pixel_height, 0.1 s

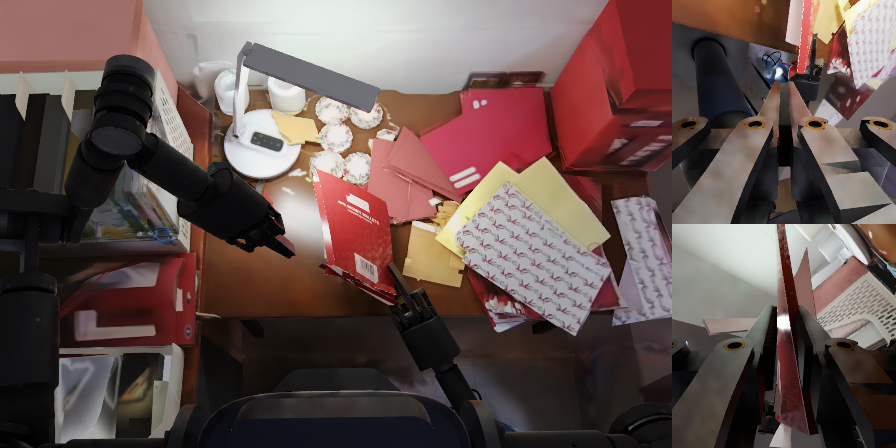R 105 1087 288, -50 -24 83, -73 64 -25, 12. L -76 854 266, 48 87 -11, 84 -42 34, 0. Camera 1205, 0 94 34, 100 0 0

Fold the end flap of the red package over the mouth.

R391276115500502496488 L277248347500500499500
